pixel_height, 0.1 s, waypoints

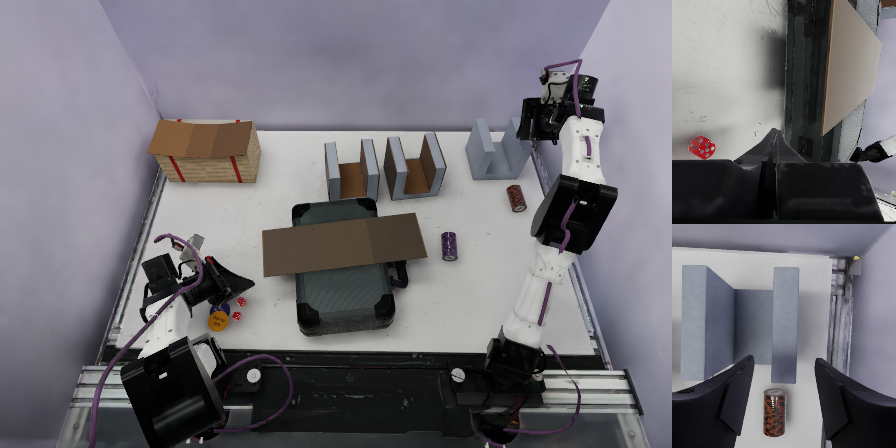R 496 785 783, -2 67 75, 100 1 2, 57. L -224 871 402, 60 48 64, 57 -82 8, 0. Camera 949, -2 84 54, 100 2 0

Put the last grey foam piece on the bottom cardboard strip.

R527137133500500501499 L248282077500500499500
